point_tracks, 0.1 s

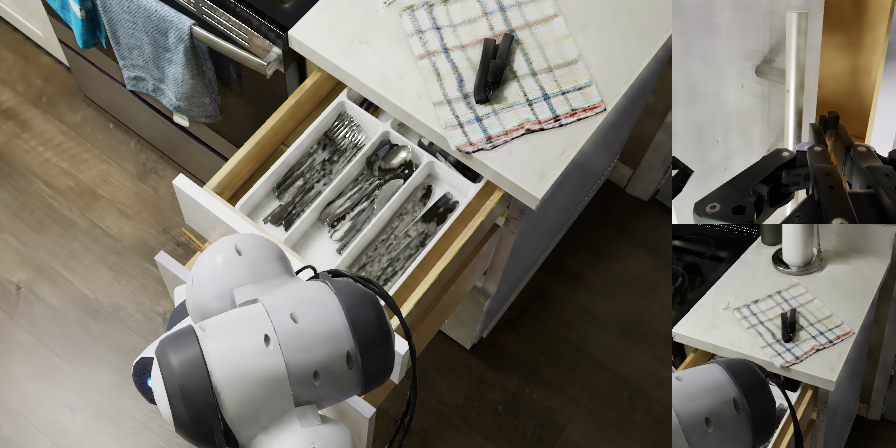R -115 129 1547, 33 -19 92, -48 81 34, 13. Camera 1296, 0 -43 -90
0: (229.6, 328.4, 1.436)
1: (267.2, 298.1, 1.542)
2: (257.7, 314.3, 1.553)

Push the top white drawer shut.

0: (251.9, 302.3, 1.449)
1: (285.5, 278.1, 1.557)
2: (279.7, 288.2, 1.563)
